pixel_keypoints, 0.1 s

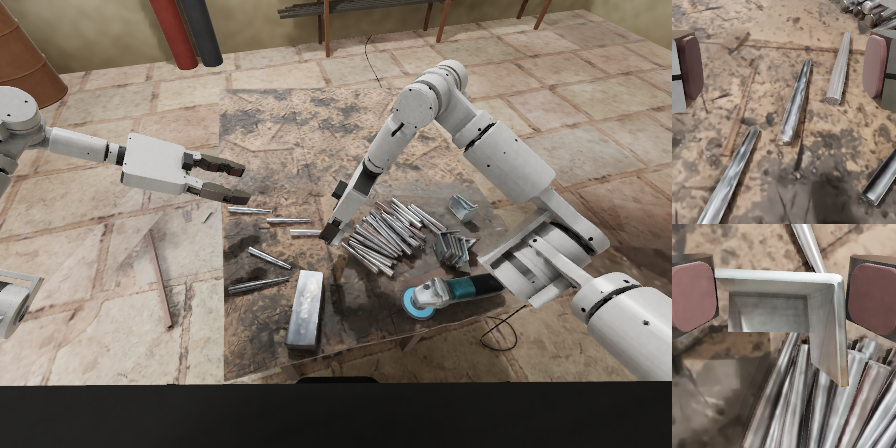R -11 -4 835, -30 40 87, 43 -76 49, 52. L -271 -115 847, 78 14 61, 29 78 -56, 102. Base. Camera 812, 0 -59 -81

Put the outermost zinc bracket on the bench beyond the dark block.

R498473523482510528490491514 L364426500410464500405420500 B500500502
